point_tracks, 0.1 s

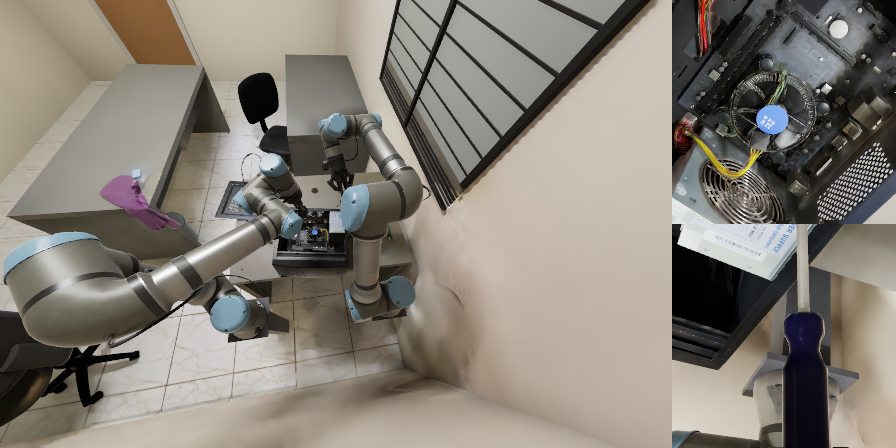R 43 -133 910, 27 93 26, 87 -35 34, 20. L -156 -66 880, 10 37 92, -64 -69 35, 12. Camera 1075, 6 -50 -87
0: (338.5, 169.2, 0.879)
1: (341.6, 196.5, 0.903)
2: (349.0, 193.9, 0.917)
10: (292.8, 195.6, 0.769)
11: (298.9, 206.8, 0.885)
12: (303.1, 211.6, 0.874)

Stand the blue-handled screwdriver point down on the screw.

0: (334.7, 168.2, 0.885)
1: (340.6, 194.7, 0.906)
2: (344.3, 193.4, 0.912)
10: (292.8, 195.7, 0.769)
11: (298.9, 206.9, 0.885)
12: (303.1, 211.6, 0.874)
